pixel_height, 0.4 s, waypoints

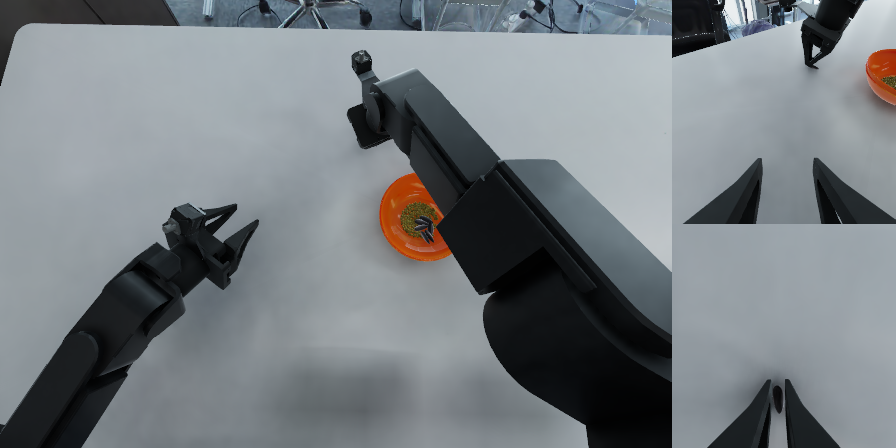R 65 534 292, -10 96 24, 91 -1 40, 10. L -143 452 105, 52 47 72, 81 0 -59, 39. Camera 552, 0 98 21, 100 0 0

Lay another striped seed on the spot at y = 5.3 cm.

R373129027500500500506 L242219100500500500501
